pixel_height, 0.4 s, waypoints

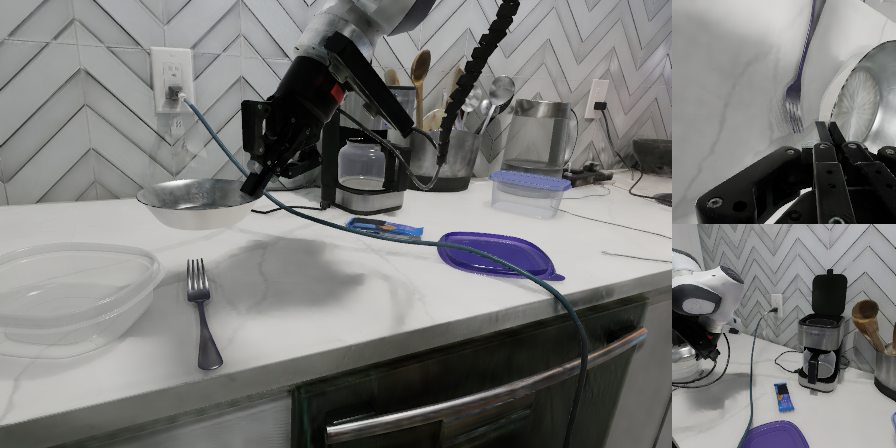R -92 123 502, -45 81 -39, -61 -59 -53, 3. Camera 254, 2 31 95, 100 -5 0

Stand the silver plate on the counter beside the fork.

R312221087501500499497
